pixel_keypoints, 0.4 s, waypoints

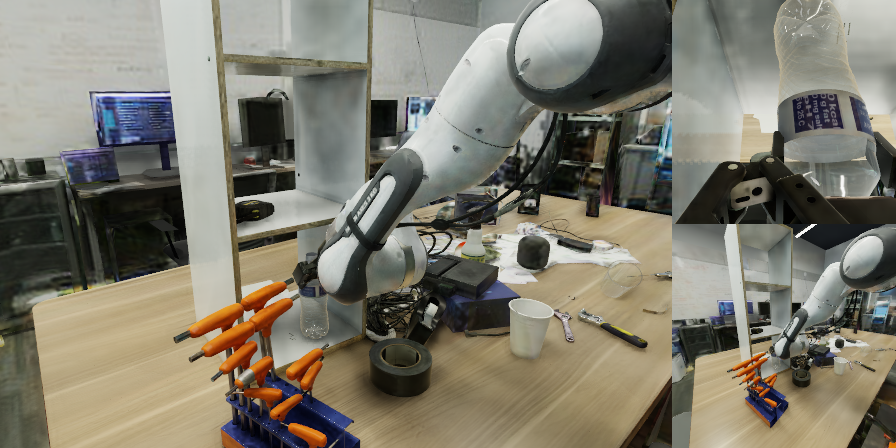R -50 125 897, -40 53 75, -81 17 -56, 63. Camera 543, 0 -96 -29

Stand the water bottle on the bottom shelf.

R498551504485585491469593515
